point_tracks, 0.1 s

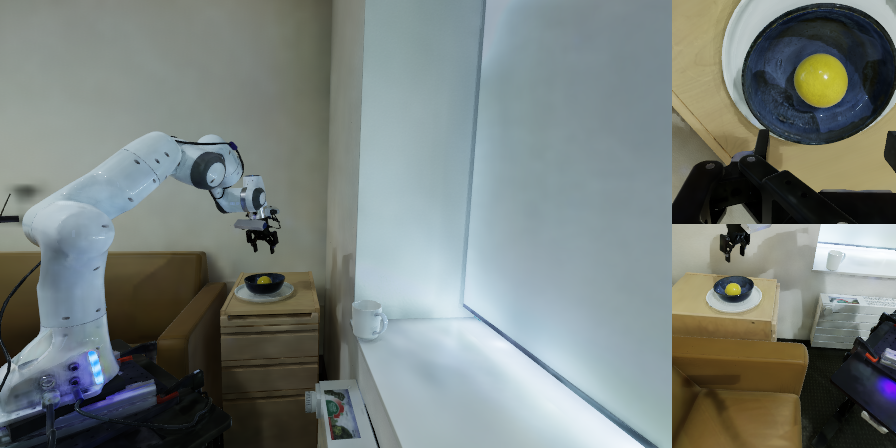R -317 126 1470, 7 94 35, -94 -6 35, 83. Camera 709, 1 -99 -13
0: (260.4, 227.1, 1.428)
1: (274.5, 253.5, 1.452)
2: (254.4, 251.4, 1.488)

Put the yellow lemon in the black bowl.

0: (256.6, 224.5, 1.404)
1: (270.1, 252.0, 1.422)
2: (249.9, 249.5, 1.459)
